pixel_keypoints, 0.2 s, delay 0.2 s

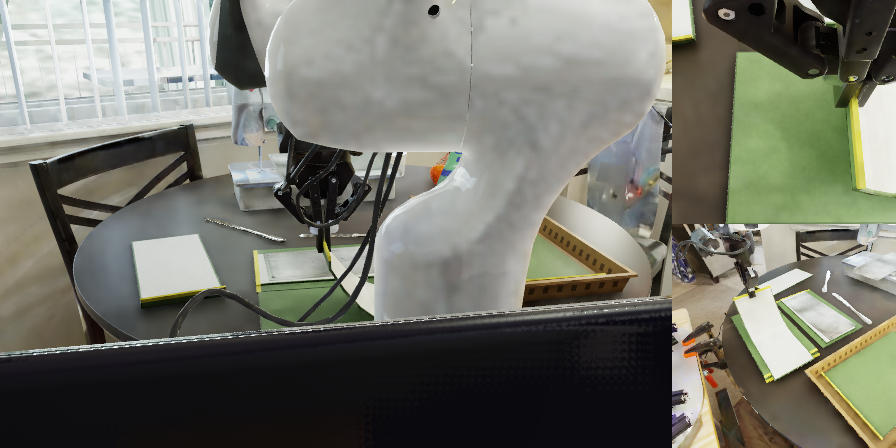R -17 24 825, 2 94 35, 99 -7 14, 4. Camera 433, 0 -94 -34

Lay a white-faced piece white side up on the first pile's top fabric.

R449464523445589520459588520
